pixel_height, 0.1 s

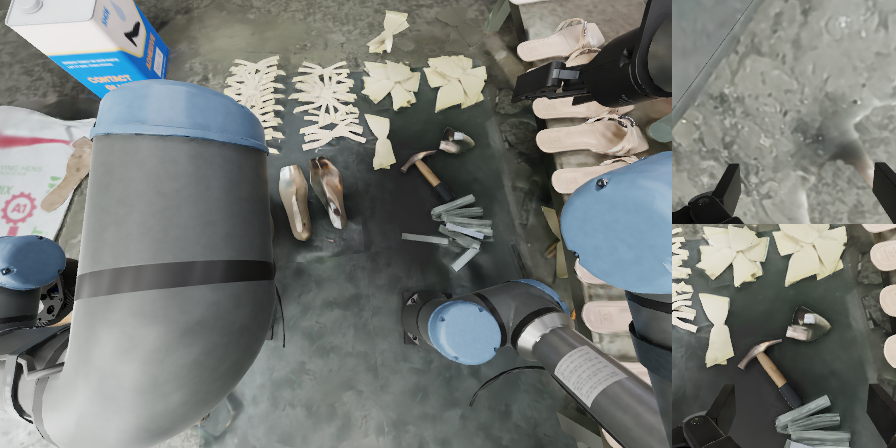R 321 341 284, 3 89 46, 100 0 -6, 88. L -544 621 12, 10 100 -1, -70 6 -71, 88. Camera 751, -2 97 23, 100 2 0

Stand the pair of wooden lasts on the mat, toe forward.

L102312130503476500499
